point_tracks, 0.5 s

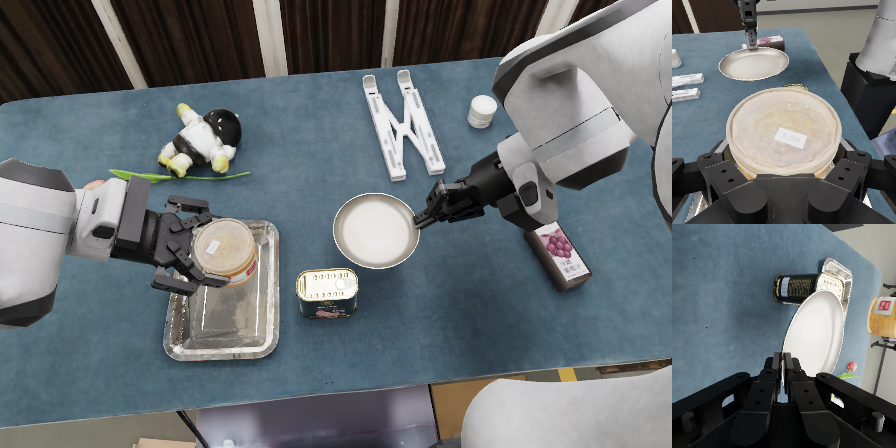R 142 -8 790, -72 44 54, -67 -23 -70, 3. L -164 43 737, 87 22 44, 1 89 -46, 80. Camera 824, -1 -49 -87
0: (491.3, 182.8, 0.725)
1: (428.8, 220.8, 0.798)
2: (420.8, 217.3, 0.782)
10: (142.5, 235.8, 0.685)
11: (222.9, 284.5, 0.714)
12: (229.3, 223.1, 0.761)

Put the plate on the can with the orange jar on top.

0: (464.0, 210.6, 0.704)
1: (401.4, 247.8, 0.774)
2: (393.9, 245.0, 0.760)
10: (140.8, 234.8, 0.683)
11: (222.6, 271.5, 0.720)
12: (226.8, 235.0, 0.749)
